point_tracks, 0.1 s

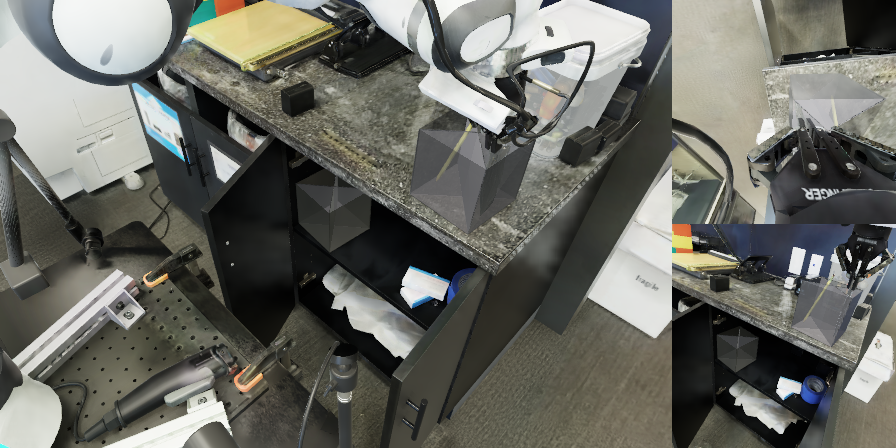R 260 -134 819, 19 56 81, -65 -54 53, 6. Camera 1055, 0 -70 -71
0: (498.7, 85.7, 0.722)
1: (500.0, 146.2, 0.812)
2: (487.3, 139.1, 0.826)

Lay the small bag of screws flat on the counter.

0: (499.2, 84.4, 0.719)
1: (498.9, 144.4, 0.811)
2: (489.0, 138.8, 0.822)
